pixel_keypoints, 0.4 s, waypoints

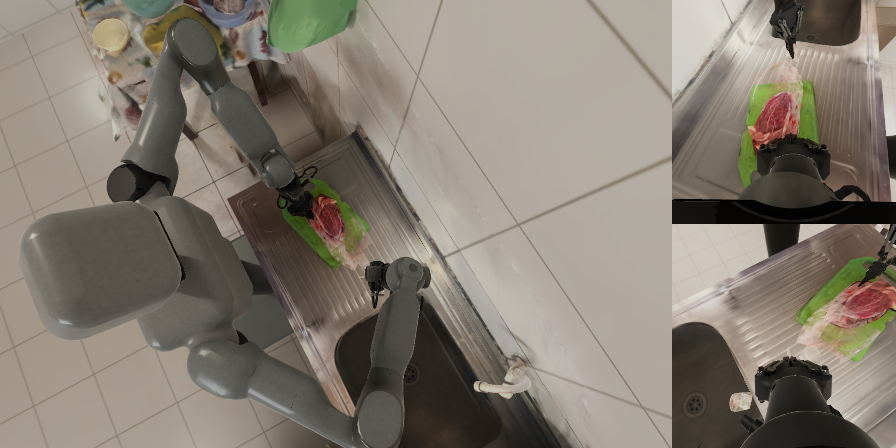R 100 175 1198, -25 16 96, 2 -99 17, 2. L -80 -18 1232, 32 47 83, -71 70 -12, 0. Camera 1365, -1 -18 -98

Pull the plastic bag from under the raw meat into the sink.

R545586496532589497532584496 L462465504475495503479489503
